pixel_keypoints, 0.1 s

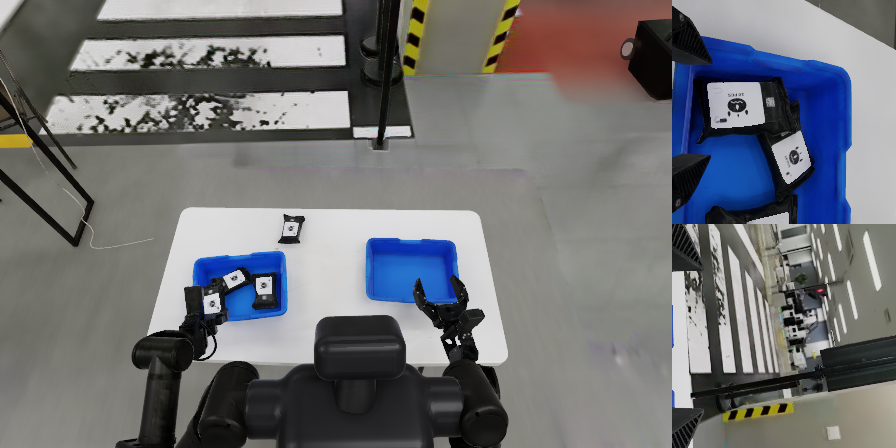R 286 144 1190, -18 -82 54, 97 -6 24, 104. L -400 280 1281, -13 -6 99, 99 -9 13, 75. Camera 1334, 0 -55 -84

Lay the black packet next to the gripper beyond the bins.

L372641523393623522361630518
